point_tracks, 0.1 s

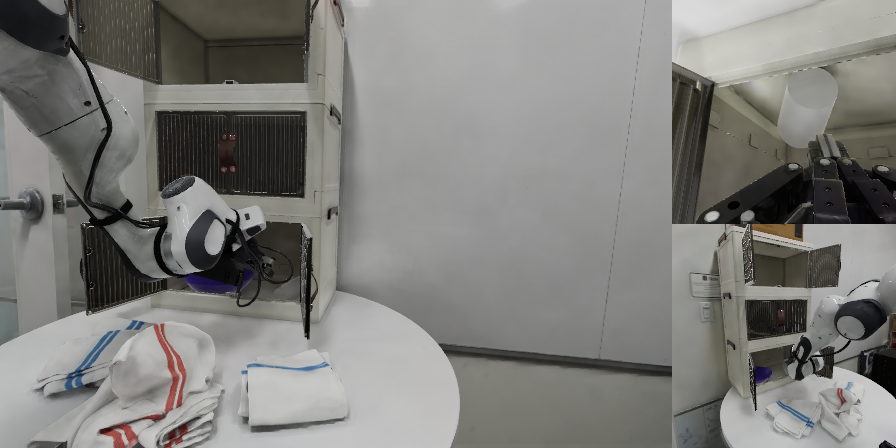R -173 127 856, 37 58 73, -86 -10 51, 1. Camera 347, 3 -99 -12
0: (243.2, 248.7, 0.768)
1: (272.5, 273.7, 0.850)
2: (266.6, 272.3, 0.861)

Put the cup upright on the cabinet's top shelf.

0: (245.0, 255.5, 0.775)
1: (273.6, 280.0, 0.857)
2: (267.8, 278.7, 0.867)
